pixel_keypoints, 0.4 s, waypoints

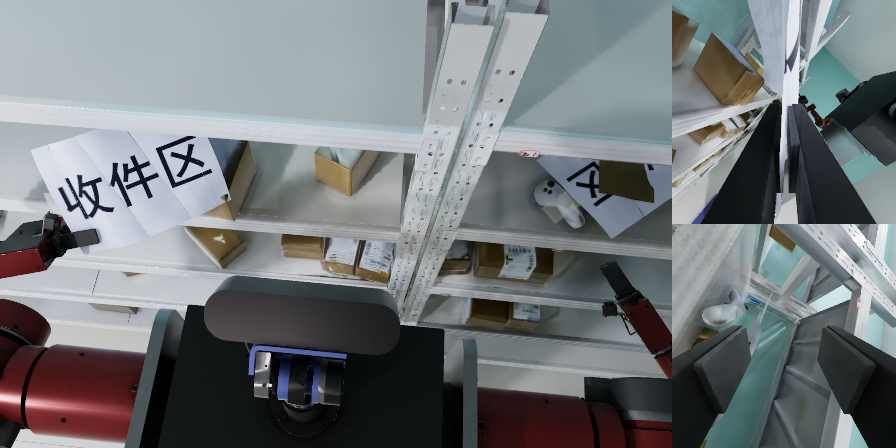R 498 84 1095, -48 -85 21, -36 -3 -93, 50. L -444 21 1095, 98 -17 3, 9 38 -92, 2. Camera 1127, 0 -42 -91

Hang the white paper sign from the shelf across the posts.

R811657505768570500769579502 L176537485242529493245522488
